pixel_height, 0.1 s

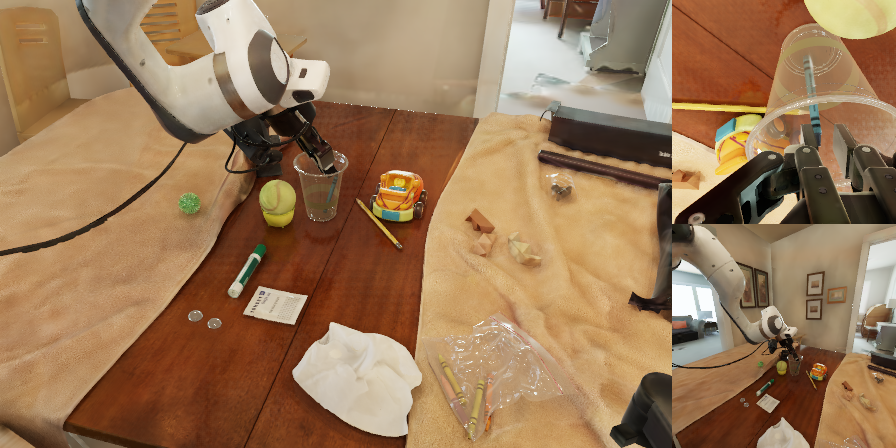R -16 501 879, 41 88 23, -49 0 87, 19. Camera 595, 0 58 82, 100 0 0

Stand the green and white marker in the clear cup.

R326167096500500501499
